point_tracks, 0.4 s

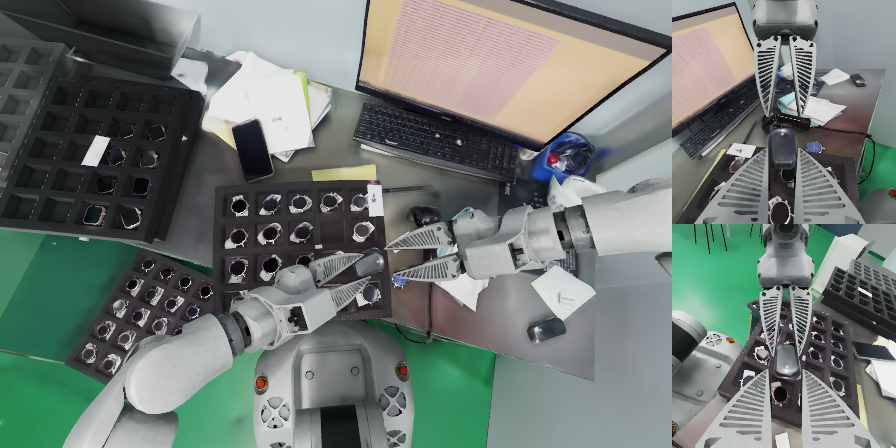R 112 63 527, -73 22 64, -30 -95 -1, 40. L 42 84 548, 71 -24 67, 30 95 1, 34. Base. Head -16 52. Camera 705, 5 -30 -95
0: (465.8, 247.6, 0.450)
1: (403.1, 274.7, 0.527)
2: (393.2, 243.4, 0.526)
10: (309.4, 294.2, 0.468)
11: (362.7, 282.4, 0.548)
12: (354.1, 255.2, 0.547)
base: (0.000, 0.000, 0.000)
head: (-0.287, 0.910)

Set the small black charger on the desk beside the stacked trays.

0: (465.9, 246.8, 0.449)
1: (403.0, 273.8, 0.527)
2: (393.2, 243.0, 0.526)
10: (306.7, 290.4, 0.468)
11: (359.8, 276.4, 0.548)
12: (351.6, 252.4, 0.547)
head: (-0.287, 0.909)
